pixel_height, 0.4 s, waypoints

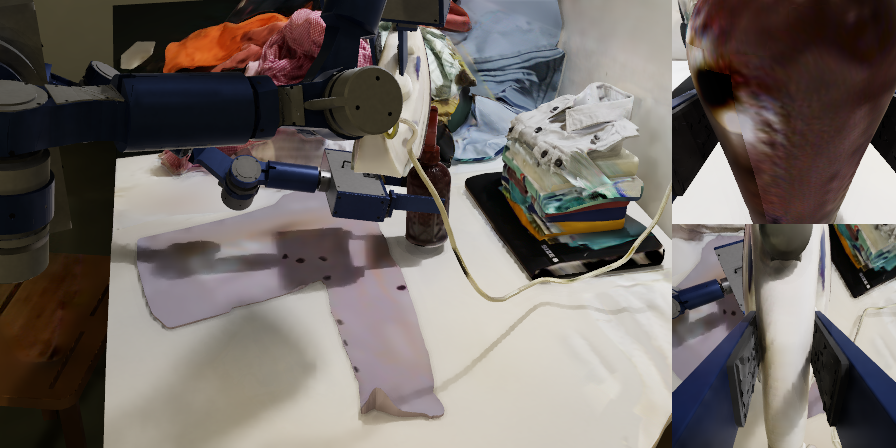R 71 448 1174, 11 91 40, 96 1 -28, 26. L 151 743 1347, 97 21 14, 14 0 -99, 70. Camera 842, 0 51 86, 100 0 0

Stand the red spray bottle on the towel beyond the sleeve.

R391060394500500500474 L430198091500500500488
